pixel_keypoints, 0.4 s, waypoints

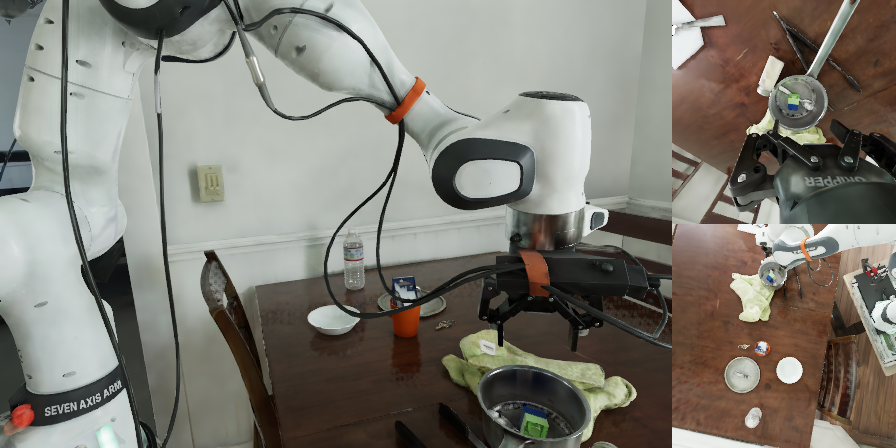R 283 174 585, 12 93 35, -95 1 31, 85. Camera 493, -5 -97 -22

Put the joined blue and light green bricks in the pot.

R703574501738690503660681500
